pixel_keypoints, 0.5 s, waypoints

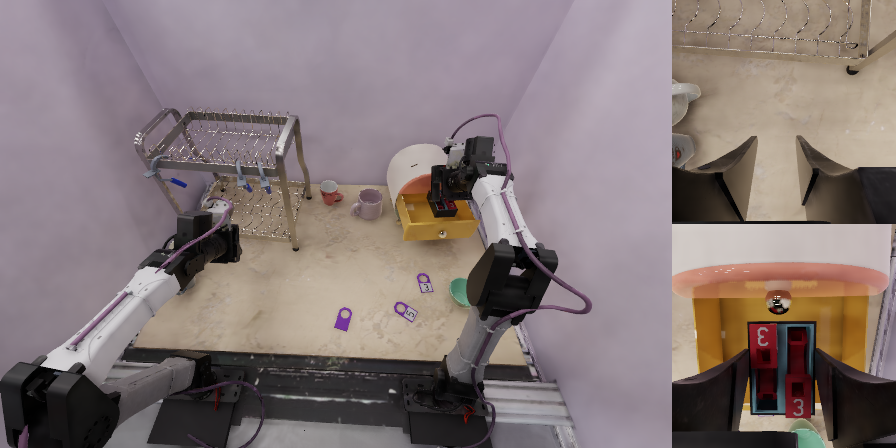R 328 -86 815, -4 -7 100, 100 -4 4, 61. L -300 73 761, 5 -17 98, 100 4 -4, 38. Camera 801, -1 -63 -78

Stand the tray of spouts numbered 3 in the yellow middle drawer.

R622465523592465519614464519 L376557500406538500389537499
